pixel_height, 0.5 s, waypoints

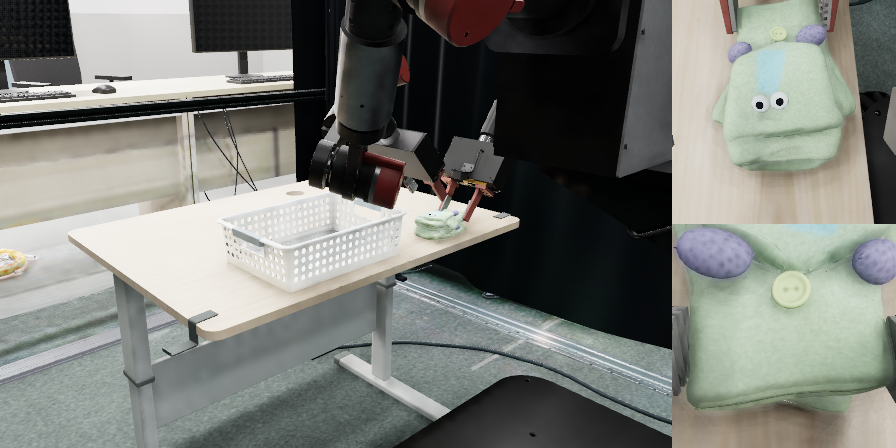R 251 380 1229, -43 82 -38, -67 0 74, 56. L 179 316 1165, 50 74 44, 66 0 -75, 68. Camera 420, 0 32 95, 100 0 0

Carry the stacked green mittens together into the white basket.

R455211040500500500514 L426190105500500500501
